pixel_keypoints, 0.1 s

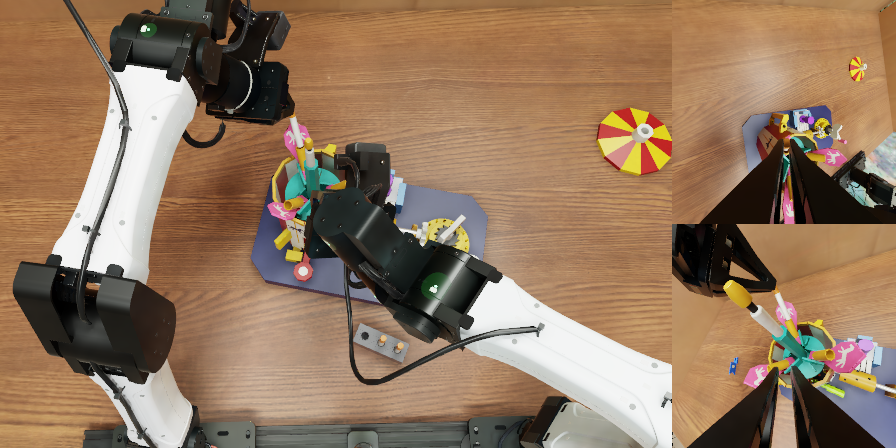R -18 -32 710, -41 -45 79, 89 -3 45, 14. L -66 -152 737, 48 4 88, 87 14 -48, 7. Camera 886, 0 -33 -94

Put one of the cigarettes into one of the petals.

R529531500472462499500462502 L389292497455328500443327496
